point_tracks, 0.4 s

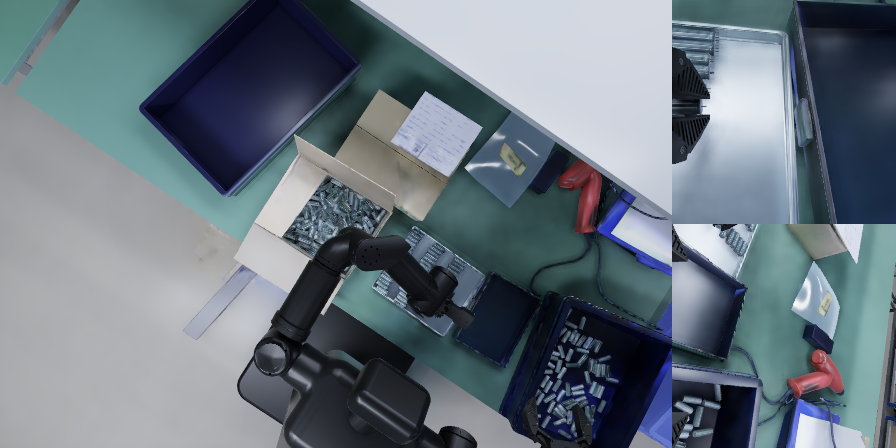R 573 454 1203, 14 -76 63, 98 18 -1, 108. L 363 201 1470, 41 -13 90, -50 80 34, 13. Camera 1513, 0 -5 -100
0: (560.3, 444.1, 1.128)
1: (528.8, 391.2, 1.204)
2: (576.5, 400.0, 1.203)
10: (440.7, 296.5, 1.361)
11: (445.5, 290.2, 1.475)
12: (451.4, 282.6, 1.464)

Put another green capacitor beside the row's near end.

10: (441.5, 295.7, 1.363)
11: (446.8, 288.9, 1.476)
12: (451.5, 282.7, 1.467)
